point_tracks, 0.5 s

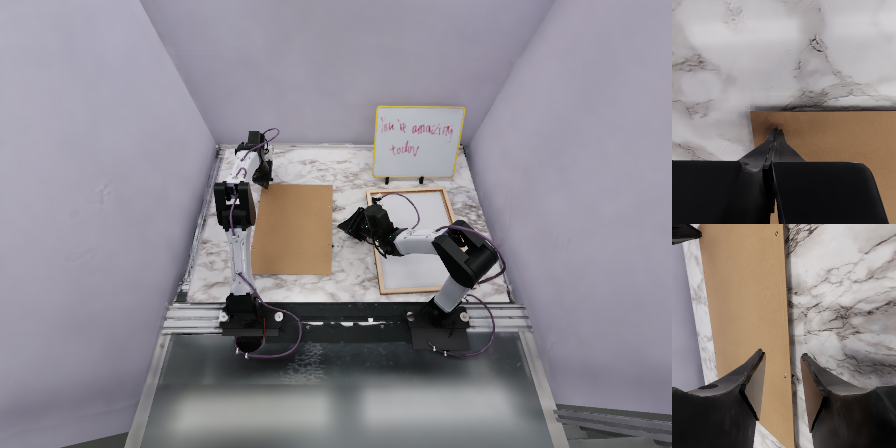R 32 10 1027, -55 -31 78, 64 43 63, 34. L -288 -164 1165, 0 16 99, 100 1 0, 0. Camera 959, 1 -49 -87
0: (365.4, 238.1, 0.934)
1: (340.0, 223.6, 1.010)
2: (349.3, 229.9, 1.044)
10: (259.1, 175.1, 1.047)
11: (269.2, 184.7, 1.165)
12: (264.4, 184.6, 1.165)

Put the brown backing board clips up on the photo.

0: (360.1, 237.4, 0.968)
1: (335.0, 219.0, 1.026)
2: (342.0, 225.0, 1.066)
10: (258.9, 176.6, 1.057)
11: (268.9, 185.4, 1.176)
12: (264.1, 185.3, 1.176)
